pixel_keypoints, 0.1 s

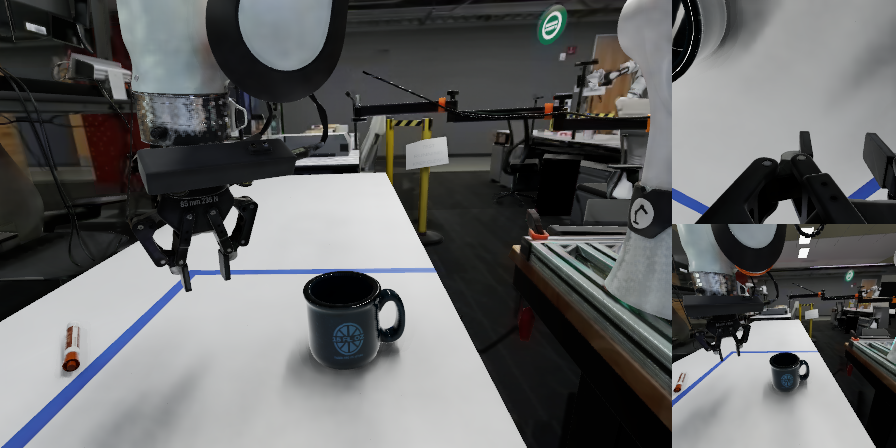R -163 64 445, -4 91 41, -82 20 -53, 44. Camera 311, -4 -95 -29

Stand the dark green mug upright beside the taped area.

R401419495433553484384572481
